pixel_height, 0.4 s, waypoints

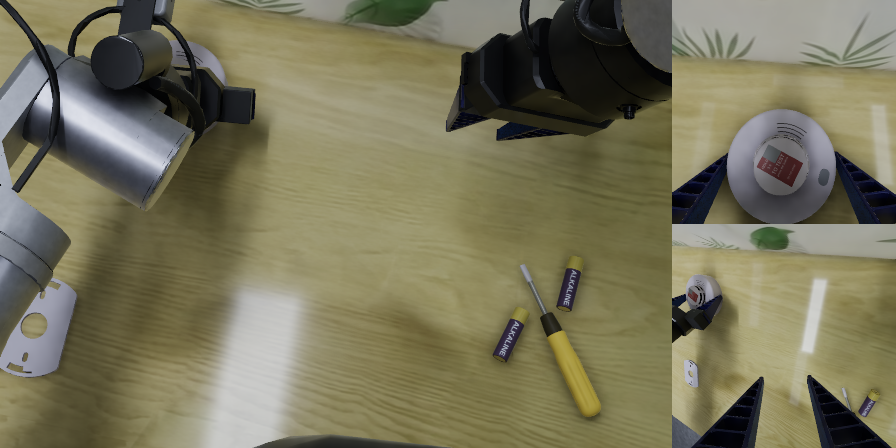R 115 741 347, -40 90 19, 92 40 1, 45. L -152 869 447, 6 82 57, 99 0 -10, 103. Camera 885, 0 94 34, 100 0 0

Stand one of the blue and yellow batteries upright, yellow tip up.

R484127141502498498499 L175087020500499501501
